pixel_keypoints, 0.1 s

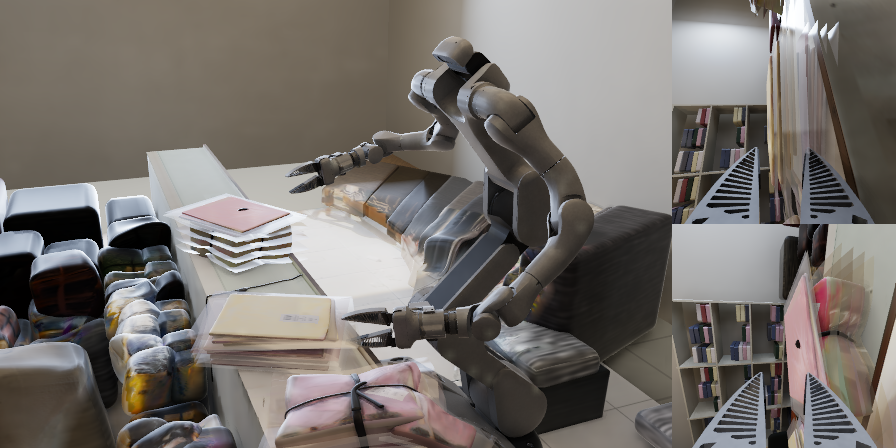R -157 -145 2418, -84 36 -40, 18 89 43, 53. L 34 265 1719, -98 9 18, 15 94 32, 59. Camera 918, 0 -94 -34

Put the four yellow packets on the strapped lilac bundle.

R485420500453420498458452500 L561652500516680501511634499
